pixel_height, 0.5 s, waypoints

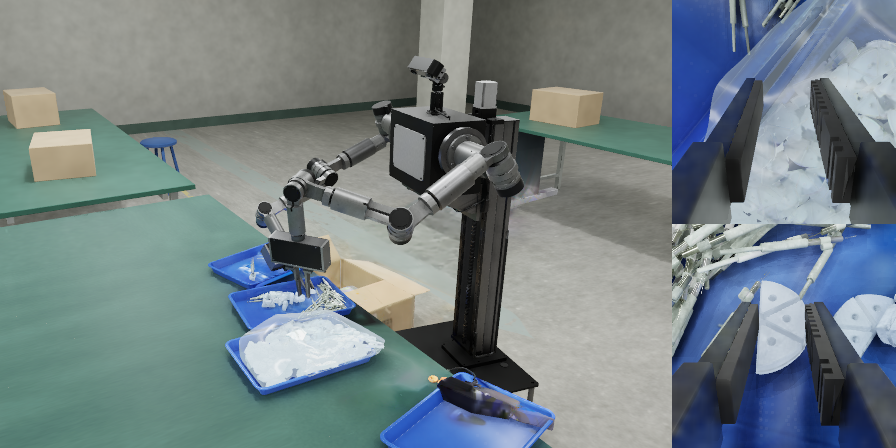R -88 833 1709, 48 64 -60, -78 0 -62, 19. L -89 746 1494, 6 99 15, 91 1 -41, 20. Camera 864, 0 34 94, 100 0 0

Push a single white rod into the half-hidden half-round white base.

R295254116481506515481 L301298069500502500501
